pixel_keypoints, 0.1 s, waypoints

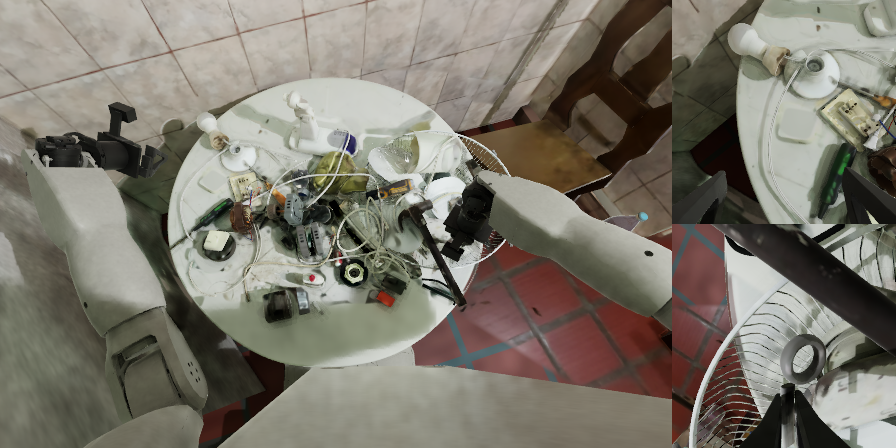R 323 46 849, 11 55 83, -79 -45 40, 8. L -433 -165 772, 23 -25 94, 92 36 -13, 72. Base. Head 0 69. Camera 914, 0 -35 -94

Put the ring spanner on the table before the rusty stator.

R639481471630525478623518474 L270399500334406499298384501
